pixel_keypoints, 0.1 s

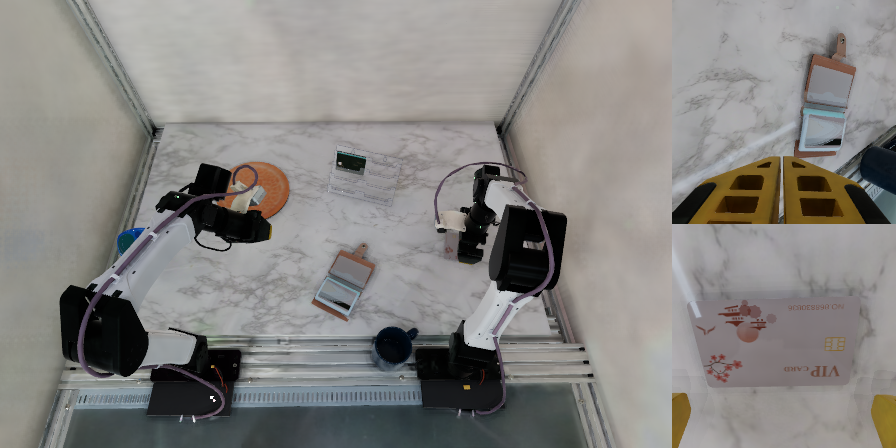R 348 49 1045, -1 51 86, 21 -84 50, 92. L -158 26 901, 60 24 76, 79 -5 -61, 0. Camera 954, 1 -51 -86

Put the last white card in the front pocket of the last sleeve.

R642496506628560504628503508 L391498500
